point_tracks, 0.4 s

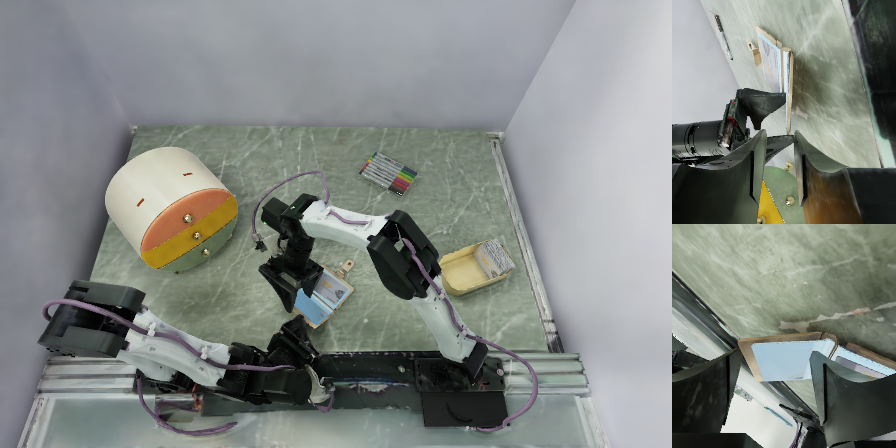R -92 176 960, -29 81 52, 54 -31 78, 67. L -81 224 892, 50 -29 81, -38 77 51, 27. Camera 948, 4 -52 -85
0: (310.0, 259.7, 0.898)
1: (285.2, 306.8, 0.926)
2: (307.9, 290.3, 0.994)
10: (263.9, 356.3, 0.795)
11: (295.8, 332.7, 0.904)
12: (302.9, 319.0, 0.881)

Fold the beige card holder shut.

0: (310.6, 254.2, 0.905)
1: (284.1, 299.0, 0.936)
2: (306.3, 283.9, 1.002)
10: (263.7, 354.3, 0.798)
11: (296.7, 332.5, 0.906)
12: (304.1, 319.2, 0.883)
